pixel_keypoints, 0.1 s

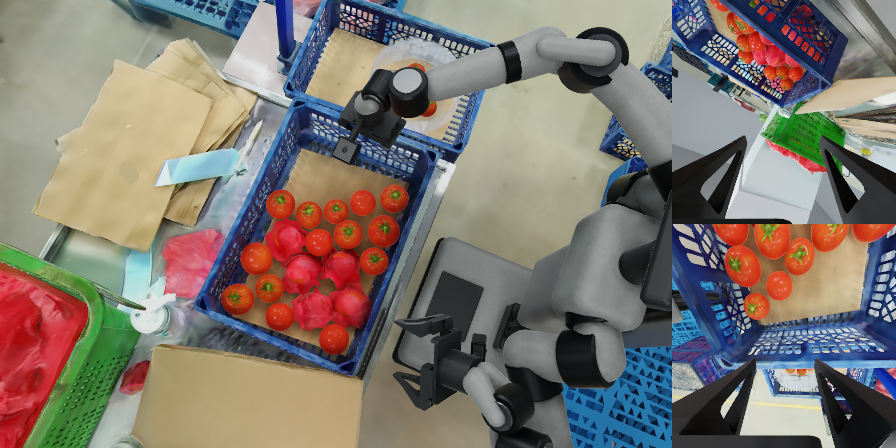R 76 -177 1096, 12 33 94, -84 -47 27, 72. L 106 204 873, -71 -14 69, -1 98 19, 89. Camera 1448, 0 -25 -97

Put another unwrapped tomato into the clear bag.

R519375528546434520506405526
